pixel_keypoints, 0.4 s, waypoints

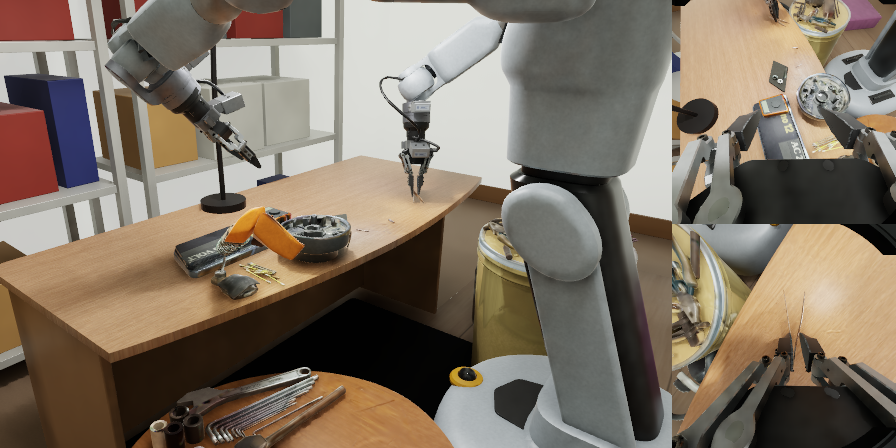R 218 -84 1405, 0 100 9, -100 0 -2, 14. L -178 -129 1053, 55 56 62, 56 30 -77, 83. Camera 448, 1 -93 -35

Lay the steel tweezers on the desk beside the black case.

R579385498584451497575451498 L374347500426415498403399502
